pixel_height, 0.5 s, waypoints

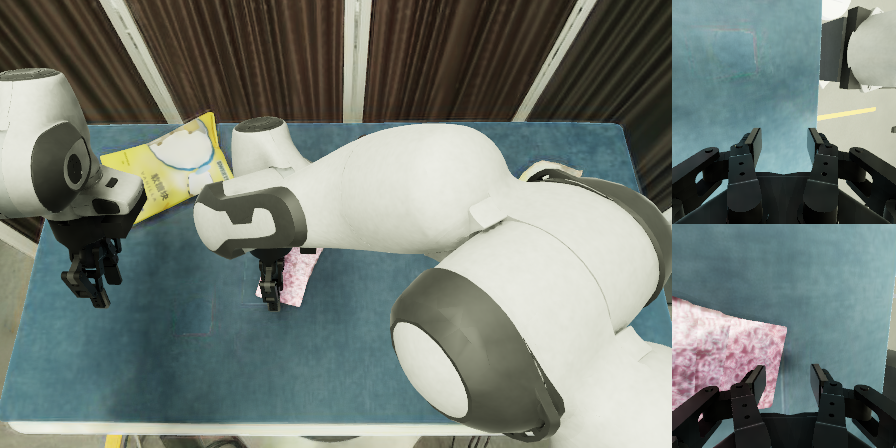R -113 869 236, -1 87 -50, -1 -50 -87, 42. L -352 732 209, -1 87 -50, -1 -50 -87, 42. Camera 901, -1 92 39, 100 1 0

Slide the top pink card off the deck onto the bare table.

R288299025500500500499 L107287169500500500501
